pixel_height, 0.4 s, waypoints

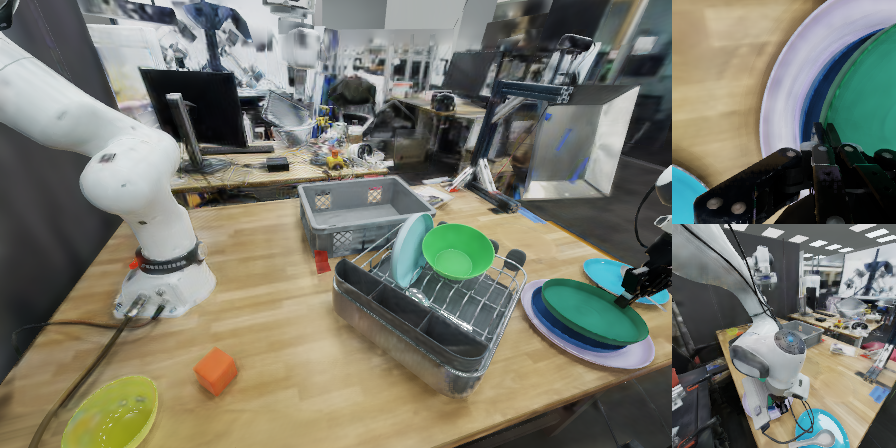R 667 473 418, -29 95 -10, -94 -31 -16, 3. Camera 536, 1 55 84, 100 -2 0

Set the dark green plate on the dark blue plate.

R622297067506500501497
